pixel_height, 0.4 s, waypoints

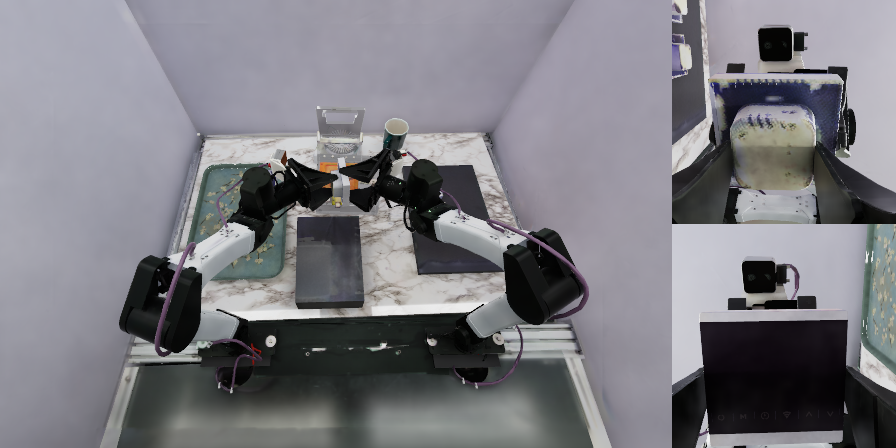R 28 584 451, -86 5 50, 5 100 -1, 88. L -11 585 446, 80 5 59, 4 -100 4, 53. Camera 851, 0 87 49, 100 0 0

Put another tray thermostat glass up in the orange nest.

R347171303503501501500 L330179278502498497479
